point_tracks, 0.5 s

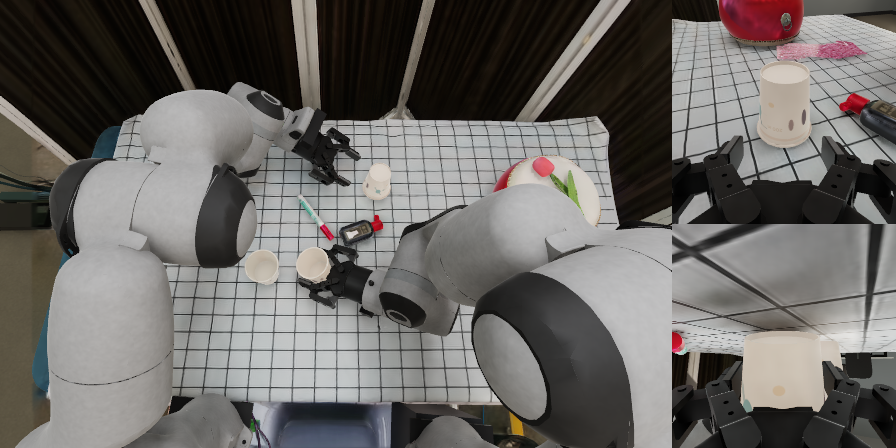R -58 99 833, -85 -24 48, -42 85 -33, 68. L 37 -138 915, 83 45 33, -34 88 -34, 70. Camera 853, 1 -35 -94
0: (356.5, 283.5, 0.776)
1: (319.4, 250.3, 0.847)
2: (302.4, 284.3, 0.819)
10: (310.4, 144.7, 0.874)
11: (344.9, 184.4, 0.900)
12: (356.5, 155.0, 0.930)

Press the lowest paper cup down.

0: (362.2, 285.8, 0.772)
1: (324.7, 251.7, 0.844)
2: (307.2, 287.2, 0.814)
10: (304.7, 131.2, 0.829)
11: (341.3, 173.4, 0.854)
12: (353.6, 142.7, 0.884)
